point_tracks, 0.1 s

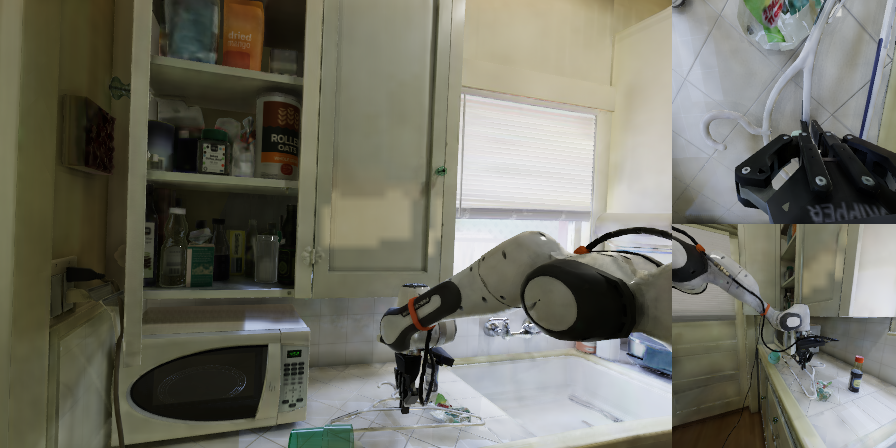R 188 503 895, -6 99 10, 16 11 -98, 6. Camera 558, 4 -100 -1
0: (408.0, 365.5, 0.883)
1: (402.7, 403.9, 0.908)
2: (406.2, 410.2, 0.882)

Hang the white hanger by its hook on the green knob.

0: (414.8, 339.2, 0.851)
1: (407.4, 375.2, 0.891)
2: (410.1, 380.5, 0.872)
